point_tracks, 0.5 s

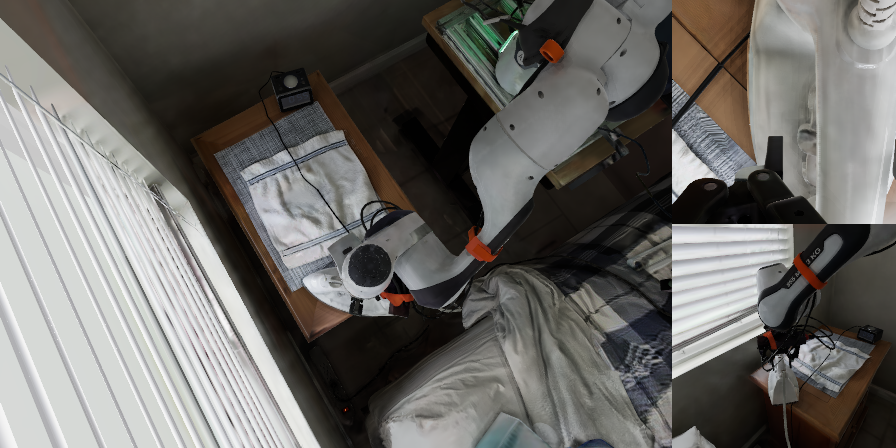R 55 144 1033, 1 23 97, -19 95 -23, 58. Camera 1144, 0 -26 -97
0: (361.9, 280.0, 0.917)
1: (362.4, 269.3, 1.042)
2: (356.3, 302.4, 1.024)

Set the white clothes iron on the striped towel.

0: (361.7, 280.7, 0.917)
1: (361.6, 271.2, 1.043)
2: (355.7, 304.6, 1.023)
